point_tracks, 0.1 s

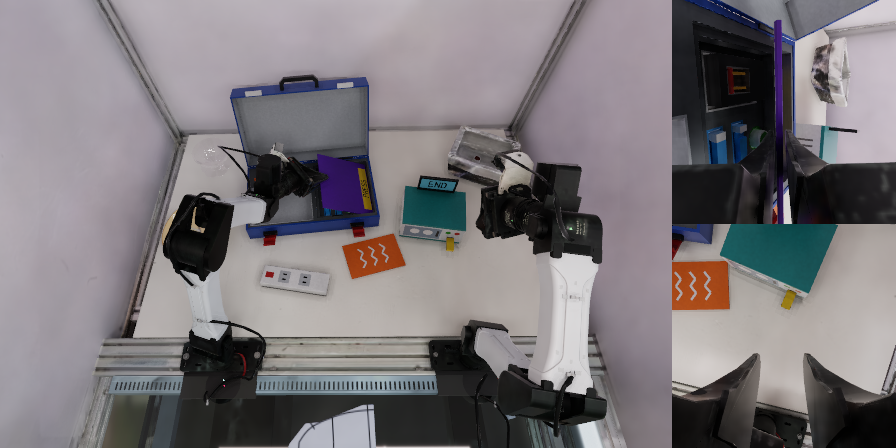R 320 -10 777, -16 -23 96, 97 -23 11, 32. L -42 -134 1068, 61 -46 64, 44 -48 -76, 5. Camera 962, -3 -50 -86
0: (527.0, 234.2, 0.662)
1: (477.9, 222.1, 0.774)
2: (501.0, 216.4, 0.779)
10: (292.6, 194.3, 0.991)
11: (323.1, 174.7, 1.059)
12: (319.6, 179.8, 1.078)

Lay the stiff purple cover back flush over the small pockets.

0: (527.1, 234.2, 0.662)
1: (477.7, 222.2, 0.774)
2: (501.3, 216.3, 0.779)
10: (292.4, 194.6, 0.991)
11: (322.8, 176.0, 1.061)
12: (319.9, 180.0, 1.077)
